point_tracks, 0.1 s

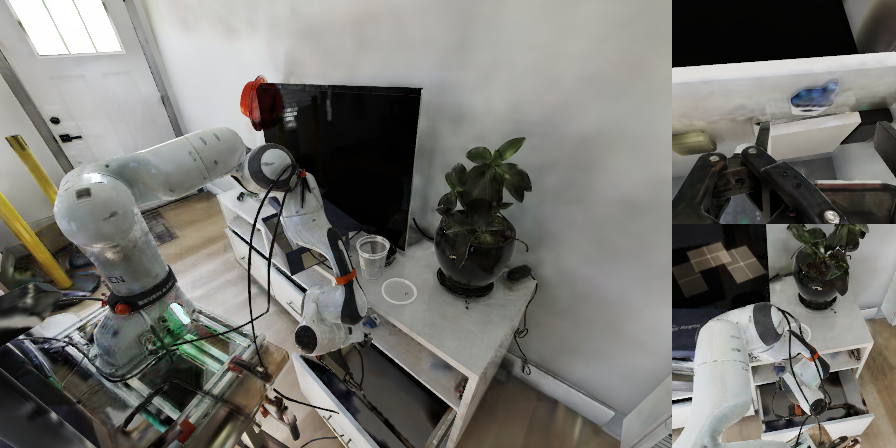R 85 374 974, 46 25 85, -74 -43 52, 77. Camera 1227, -8 -84 -53
0: (345.5, 331.1, 0.871)
1: (370.6, 337.0, 0.948)
2: (349.3, 320.0, 0.999)

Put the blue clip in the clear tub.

0: (350.7, 331.9, 0.905)
1: (376.4, 330.2, 0.986)
2: (353.0, 319.3, 1.033)
